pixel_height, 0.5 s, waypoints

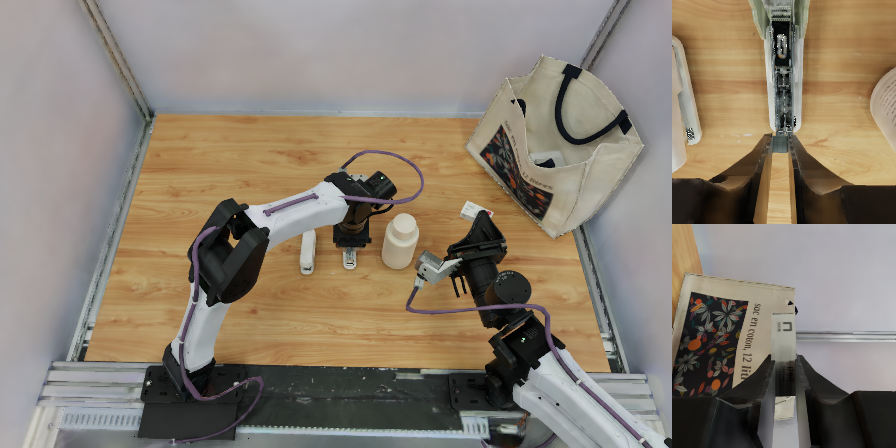R 266 735 437, -20 1 98, 0 -100 1, 15. L 24 905 474, -2 95 32, 100 2 -1, 12. Camera 970, -1 86 50, 100 1 0

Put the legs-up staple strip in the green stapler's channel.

R479220235500500500497 L350245050501497498498
